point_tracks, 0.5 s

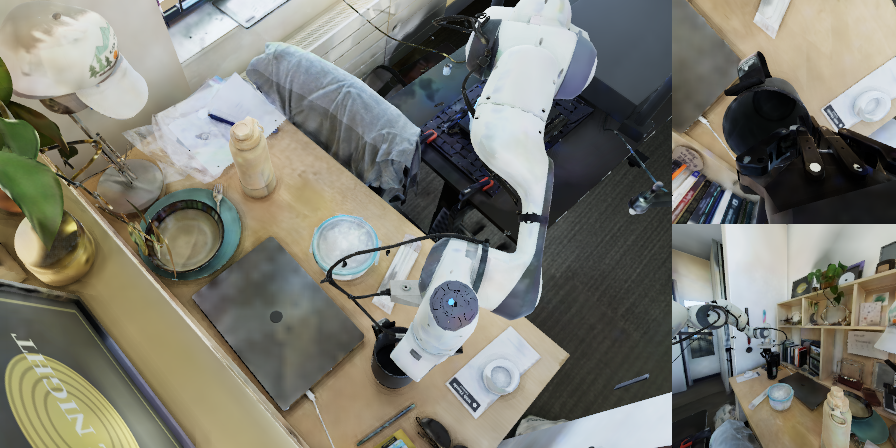R 175 264 1047, 2 43 90, 100 0 -2, 7. Camera 1219, -1 -45 -89
0: (431.5, 341.0, 0.939)
1: (415.9, 354.5, 1.048)
2: (429.5, 354.6, 1.047)

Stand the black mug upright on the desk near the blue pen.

0: (431.3, 344.8, 0.940)
1: (417.7, 359.5, 1.047)
2: (427.8, 359.3, 1.047)
